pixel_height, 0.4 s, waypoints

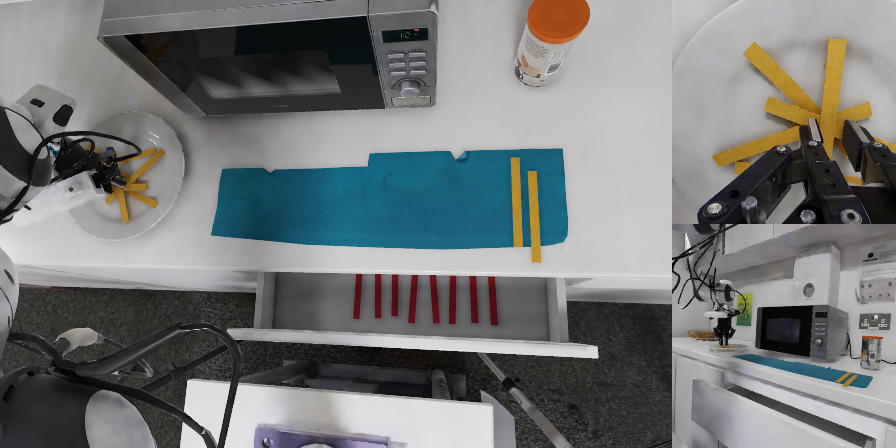R -538 676 241, -1 100 0, -94 -1 -33, 24. Camera 714, -19 96 22, 98 20 0

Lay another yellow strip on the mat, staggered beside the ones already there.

R119187020500500500501
